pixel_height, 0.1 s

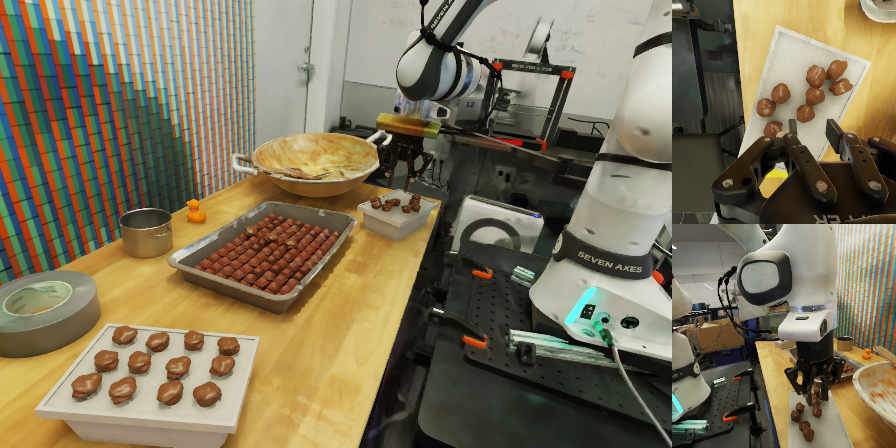R 191 301 880, 0 100 0, -93 0 36, 34. Camera 417, 5 44 90, 99 -11 0

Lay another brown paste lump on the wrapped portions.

R397188104500500500499
